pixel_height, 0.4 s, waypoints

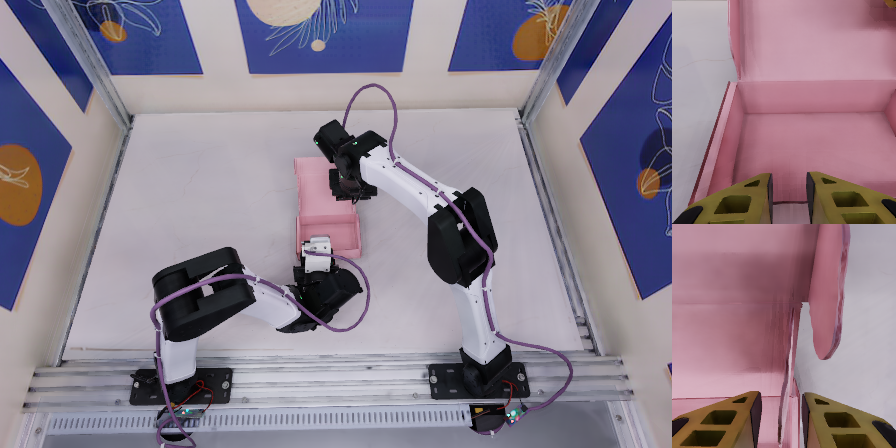R 35 850 589, 3 94 33, 100 -4 3, 23. L -48 905 466, -5 33 94, 100 0 5, 20. Camera 955, 0 86 51, 100 0 0

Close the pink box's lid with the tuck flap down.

R353194102500500499501 L317251046497501503501
